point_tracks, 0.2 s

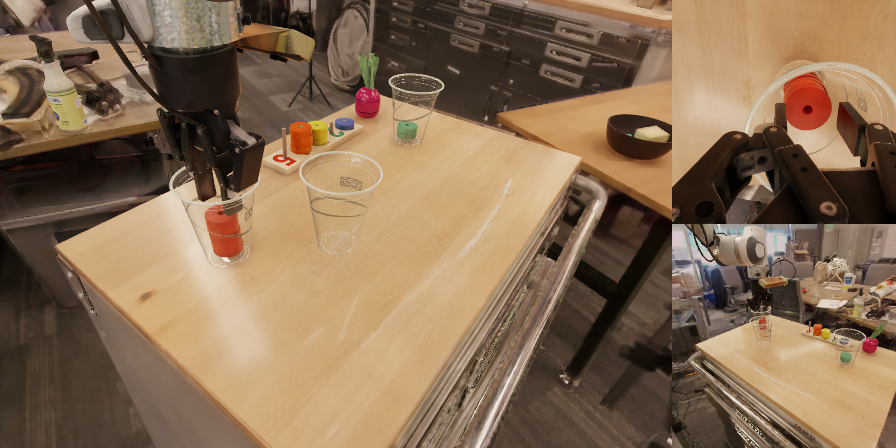R -130 -29 463, -4 79 62, 79 40 -46, 42. Camera 348, 4 -79 -62
0: (201.5, 92.4, 0.389)
1: (201.4, 188.1, 0.477)
2: (238.0, 208.5, 0.449)

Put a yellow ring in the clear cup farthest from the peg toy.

0: (194.9, 41.4, 0.362)
1: (196.2, 153.1, 0.450)
2: (234.8, 172.2, 0.422)
